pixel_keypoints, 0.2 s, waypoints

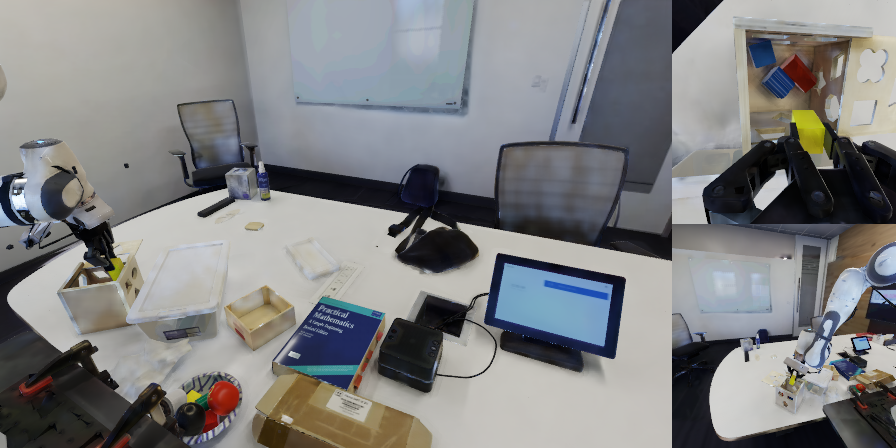R -600 103 886, -3 77 63, -26 -61 74, 29. Camera 647, -3 -89 -46

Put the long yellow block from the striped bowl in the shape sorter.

R265523541282574552284566527
